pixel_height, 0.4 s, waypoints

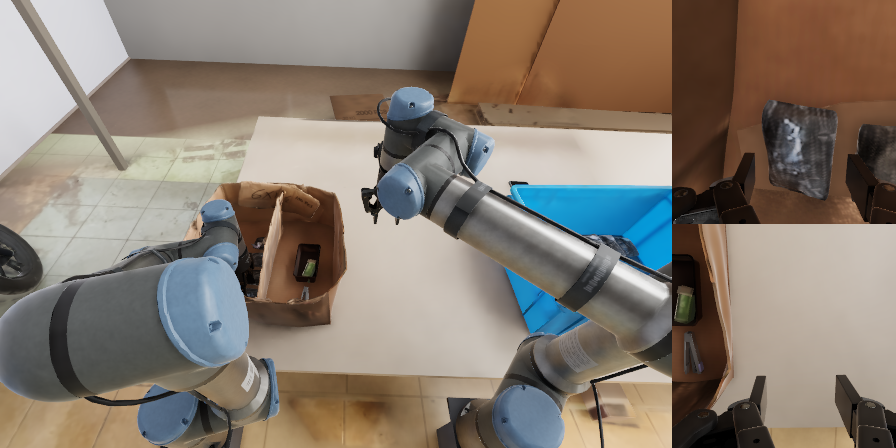R 141 588 522, 0 100 0, 100 0 -2, 48. L -243 873 474, 9 98 -16, 8 15 98, 62. Camera 917, 2 76 65, 100 -3 0

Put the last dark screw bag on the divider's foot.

R386219329500500500499 L232256190500500500499
